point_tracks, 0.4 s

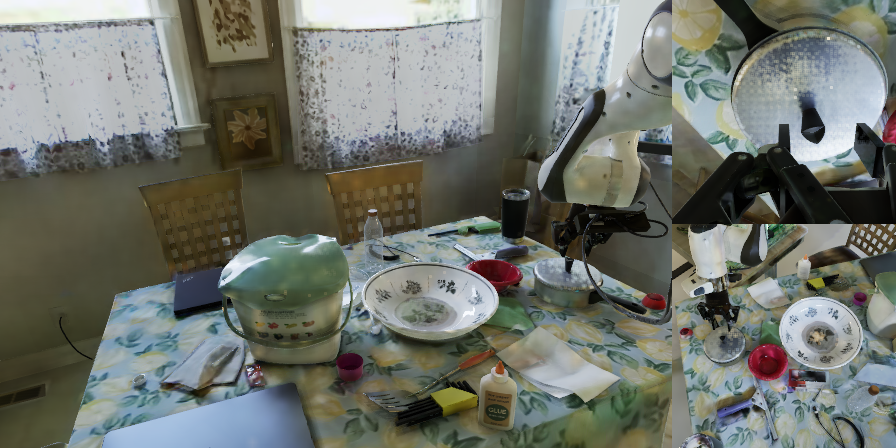R 594 69 1043, 11 76 64, -99 4 13, 51. Camera 629, -7 -93 -37
0: (587.5, 214.3, 0.966)
1: (589.9, 251.2, 1.038)
2: (559.4, 252.2, 1.047)

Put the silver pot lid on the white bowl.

0: (587.8, 214.4, 0.980)
1: (589.3, 250.5, 1.053)
2: (559.4, 251.3, 1.062)
